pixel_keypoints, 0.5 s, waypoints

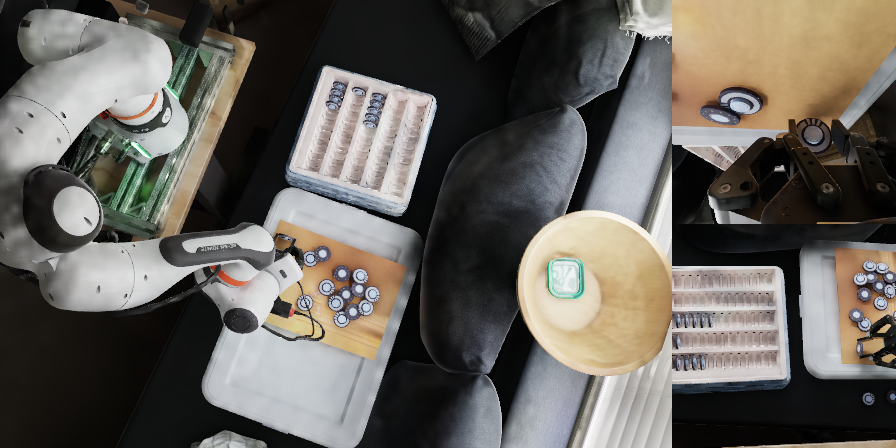R -128 43 1372, 16 -43 89, -95 -30 3, 41. Camera 1200, 0 -22 -98

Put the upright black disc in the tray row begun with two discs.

R440562506465533506438520506
